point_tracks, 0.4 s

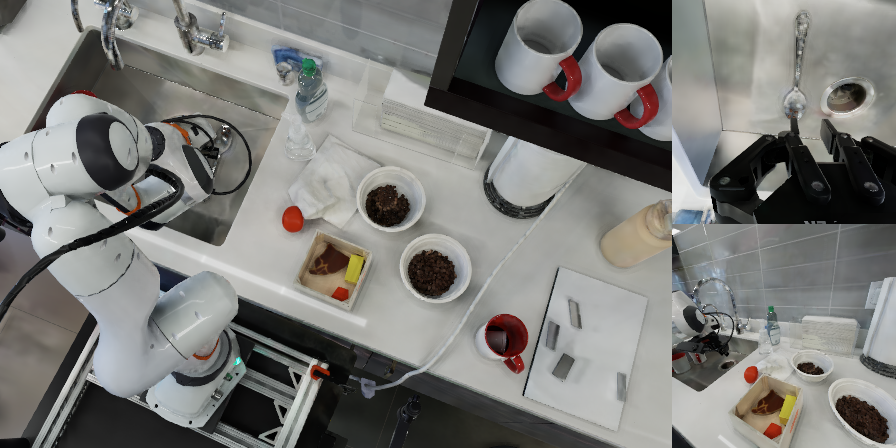R -326 -180 1526, 8 -8 99, -97 -22 6, 27. Camera 1401, 0 -29 -96
0: (184.5, 147.2, 1.407)
1: (209.6, 151.2, 1.524)
2: (190.9, 147.1, 1.527)

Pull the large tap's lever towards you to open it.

0: (184.2, 115.5, 1.328)
1: (211.2, 111.2, 1.442)
2: (191.2, 107.0, 1.443)
